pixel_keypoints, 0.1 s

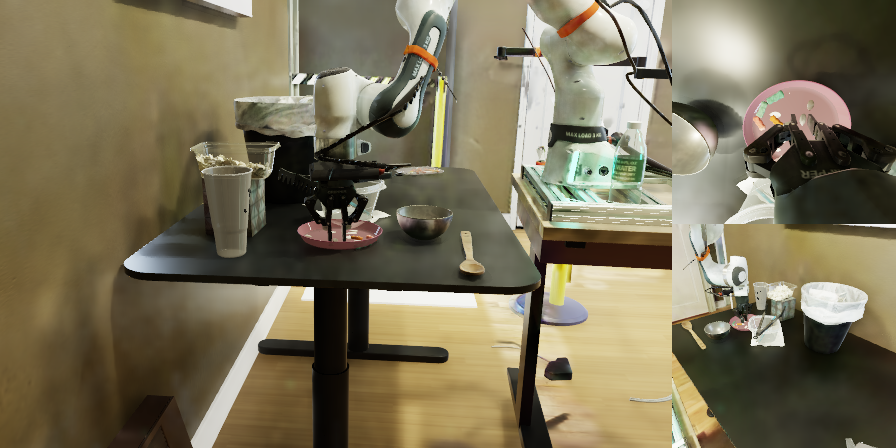R 2 25 1305, 2 95 31, -99 5 -9, 26. Camera 388, 0 -96 -27

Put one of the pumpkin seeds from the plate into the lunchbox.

R500441502509520502491522502
